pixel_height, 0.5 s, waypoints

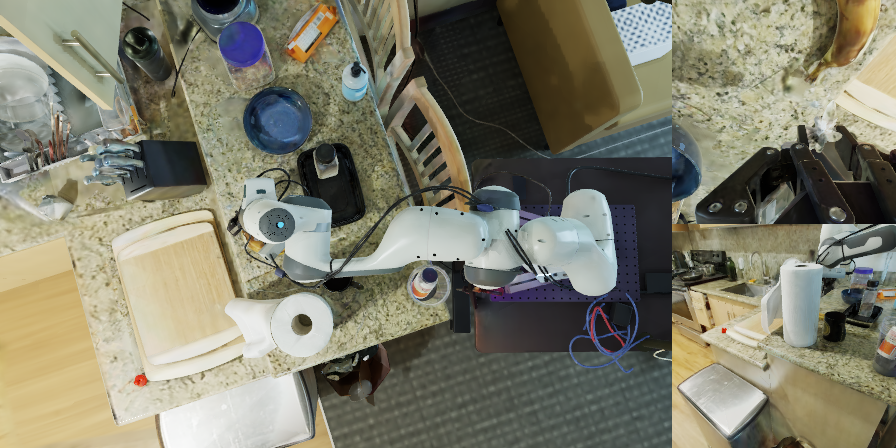R -225 1443 216, -34 91 22, -68 -7 -73, 29. Camera 1557, 1 99 12, 100 -1 0

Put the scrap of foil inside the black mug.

R309252137490436484471
